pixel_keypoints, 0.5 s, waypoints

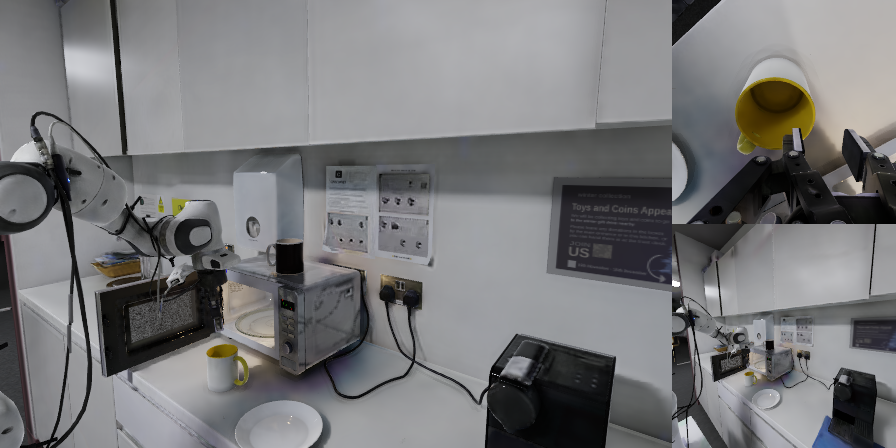R -319 275 1065, 10 98 17, -23 -14 96, 36. Camera 579, 0 -99 -14

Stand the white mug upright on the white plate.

R382628513388694516388683508
